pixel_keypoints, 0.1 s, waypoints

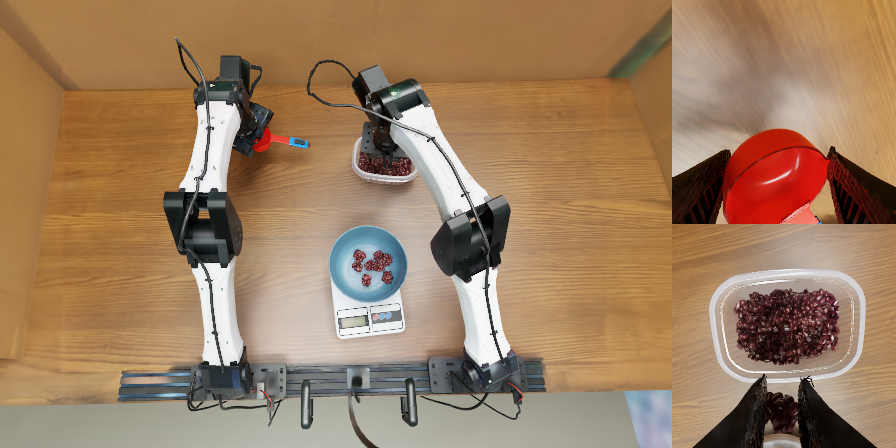R 107 -159 864, 8 13 99, 99 13 -10, 19. L -193 -210 935, 4 6 100, 43 -90 3, 64. Camera 903, -1 -34 -94

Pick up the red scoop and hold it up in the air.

R552362477541390480555392481 L403339465425340469411383472
